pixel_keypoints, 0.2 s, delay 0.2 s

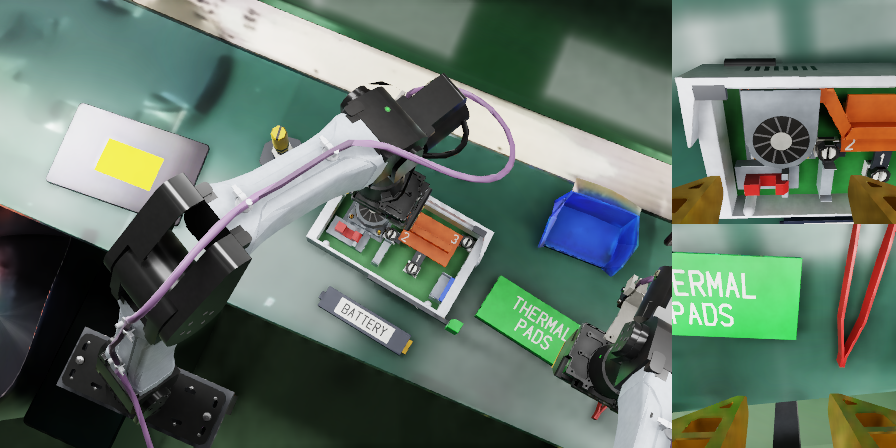R 296 175 955, -1 21 98, 87 49 -10, 36. L 53 -34 1021, 3 23 97, 86 49 -15, 60. Camera 1064, 0 -24 -97

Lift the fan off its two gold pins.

R793721490736713490777747490 L547420514570488513513439512
